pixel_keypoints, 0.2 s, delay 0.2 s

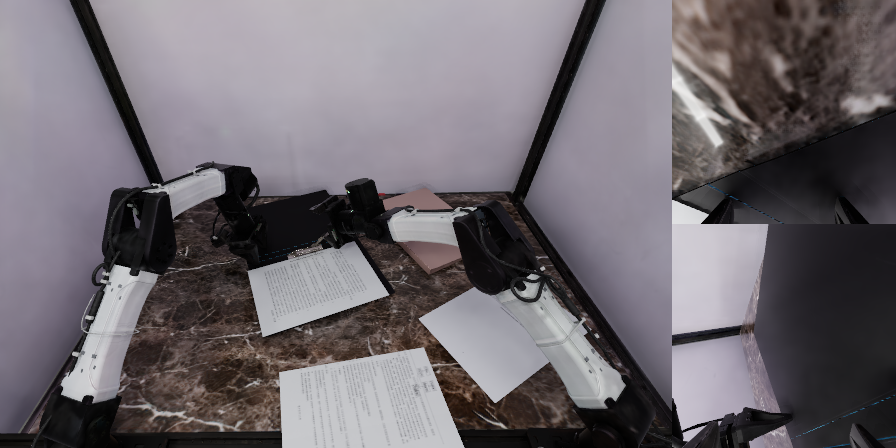R -43 -5 928, -70 0 72, 37 86 36, 78. L -206 76 917, 29 76 59, 17 -64 75, 59. Camera 657, -2 -77 -64

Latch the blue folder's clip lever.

R516499502477474501492525502 L405505511428545504417574500
